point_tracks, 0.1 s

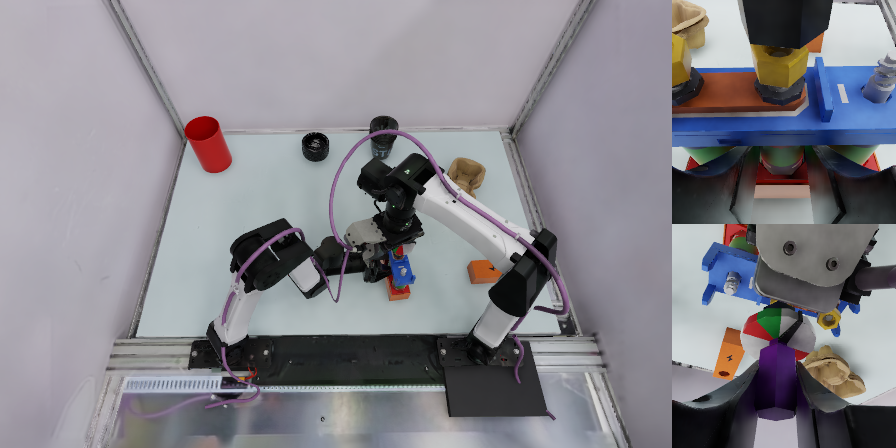R 159 29 852, 0 50 86, -44 -78 45, 26. L 154 103 978, 99 -10 11, 14 86 -49, 36. Camera 969, -2 -51 -86
0: (414.1, 208.5, 0.748)
1: (410.0, 244.4, 0.841)
2: (399.6, 228.7, 0.862)
10: (349.4, 267.8, 0.965)
11: (396.3, 272.3, 0.964)
12: (391.7, 253.3, 0.992)

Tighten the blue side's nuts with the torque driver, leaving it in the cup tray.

0: (413.3, 208.7, 0.751)
1: (407.7, 242.2, 0.847)
2: (400.4, 230.9, 0.862)
10: (349.4, 267.8, 0.965)
11: (395.5, 269.6, 0.968)
12: (392.3, 255.9, 0.988)
